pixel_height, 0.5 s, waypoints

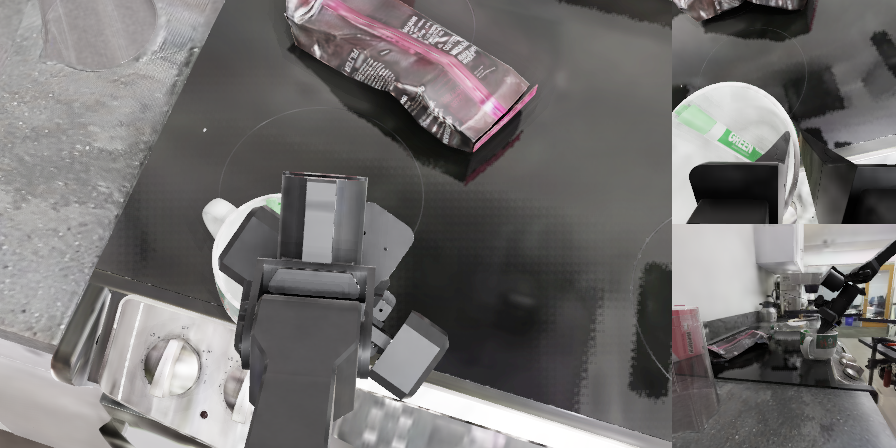R 10 720 316, 12 84 52, 82 21 -54, 7. Camera 790, 1 88 47, 100 -1 0

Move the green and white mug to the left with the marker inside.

R336275096500500500493
